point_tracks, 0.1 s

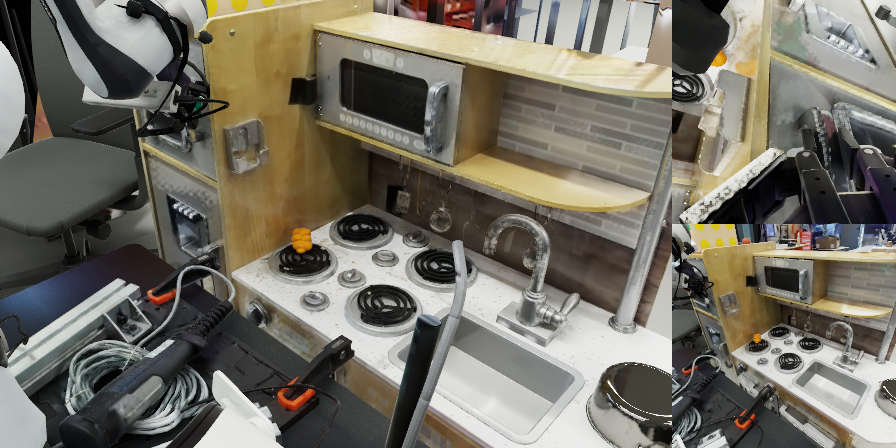R -250 -172 992, 13 48 87, -97 -12 21, 23. Camera 650, 0 -86 -51
0: (157.9, 69.6, 0.888)
1: (197.8, 121.5, 0.988)
2: (174.2, 119.3, 0.997)

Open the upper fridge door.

0: (156.2, 69.0, 0.884)
1: (189.8, 120.6, 0.986)
2: (178.7, 119.5, 0.990)
